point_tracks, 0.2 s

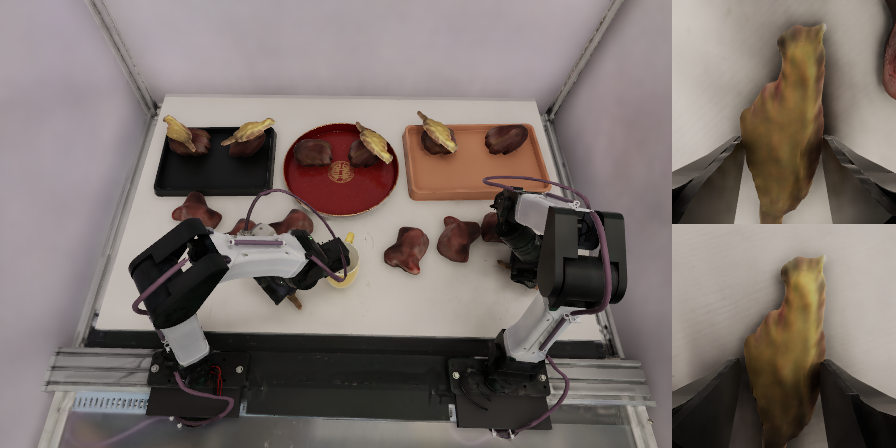R 451 112 989, 68 54 50, -33 83 -46, 54. L -129 127 986, -49 3 87, 65 -65 39, 53. Camera 939, -1 -50 -87
0: (509.4, 245.8, 0.929)
1: (536.7, 259.1, 1.006)
2: (532.8, 287.7, 0.972)
10: (301.2, 284.9, 0.882)
11: (290.2, 268.8, 1.000)
12: (267.5, 291.6, 0.972)

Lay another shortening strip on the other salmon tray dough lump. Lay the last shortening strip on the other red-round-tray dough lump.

0: (509.4, 247.0, 0.930)
1: (536.0, 261.5, 1.005)
2: (532.6, 287.8, 0.974)
10: (301.8, 285.3, 0.883)
11: (290.1, 270.0, 1.001)
12: (268.9, 291.2, 0.975)
